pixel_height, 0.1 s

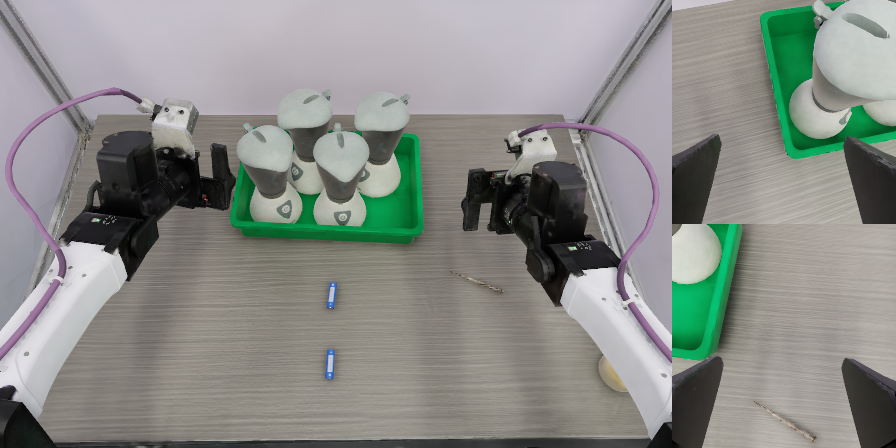R 267 669 434, -9 50 86, 99 0 10, 89. L -211 632 462, 25 44 86, 97 -6 -25, 89. Camera 850, 0 86 50, 100 -1 0

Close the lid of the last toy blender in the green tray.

R493201180499501500501 L192187203497492504501
